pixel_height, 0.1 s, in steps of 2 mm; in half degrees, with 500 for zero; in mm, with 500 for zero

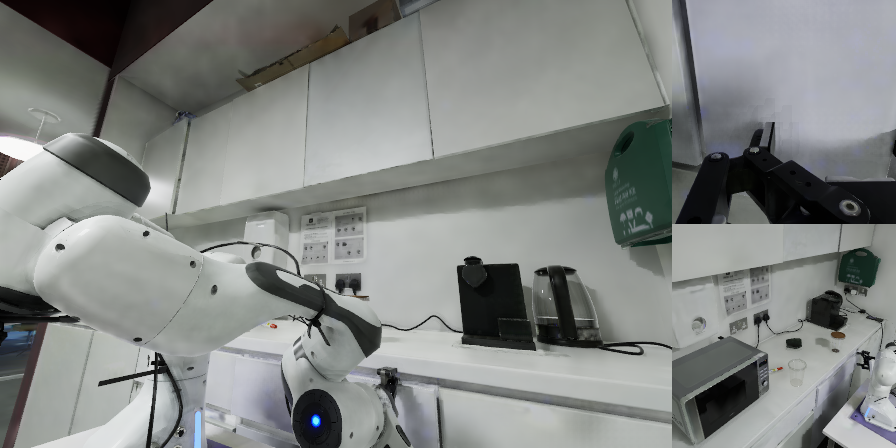R 139 229 676, 47 24 85, 11 -97 21, 88. Camera 530, 0 -26 96, 100 -2 0

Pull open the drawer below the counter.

R393425140493500504500
